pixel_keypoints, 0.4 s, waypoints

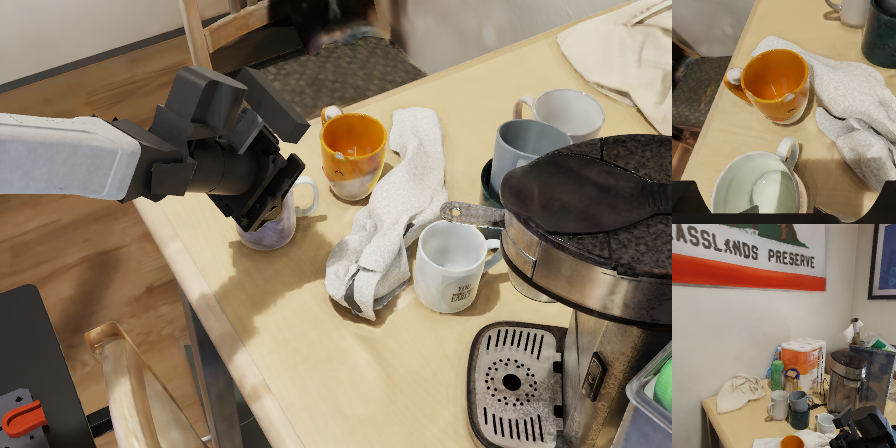R -88 -27 992, 51 0 86, 62 69 -37, 47. Camera 805, 0 -67 -74

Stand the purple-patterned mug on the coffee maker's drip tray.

R381451509430427506461480508
